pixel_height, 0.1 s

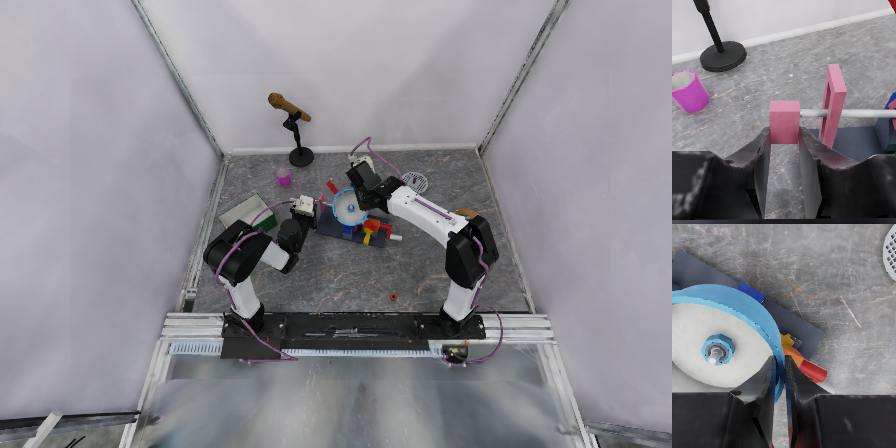R 65 804 544, -7 75 65, 96 -12 24, 8. L -126 850 567, 26 3 97, 96 10 -26, 22. Camera 971, -4 87 50, 100 5 0

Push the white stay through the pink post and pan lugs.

R367201168500500500492 L312205119499500500519
